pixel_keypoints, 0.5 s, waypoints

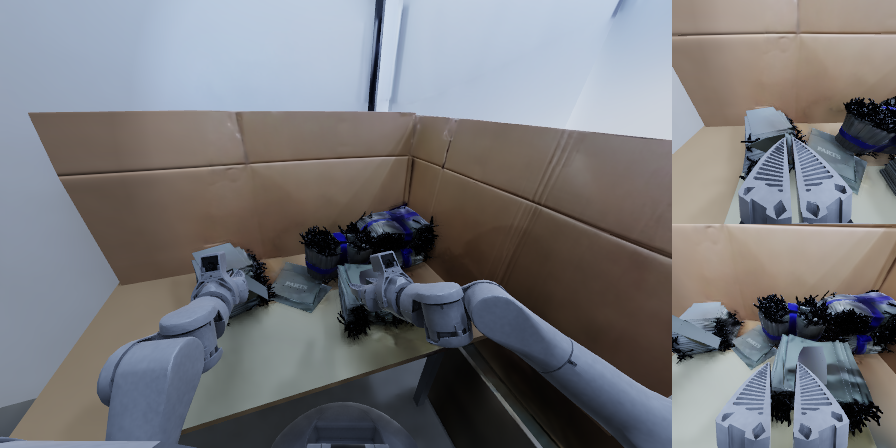R 72 178 684, -29 13 95, 93 -18 31, 44. L -288 144 659, -24 -5 97, 96 -14 23, 8. Base. Camera 705, 0 -86 -51

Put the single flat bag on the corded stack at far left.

R543599500513594498535585502 L383533648390524618384526619
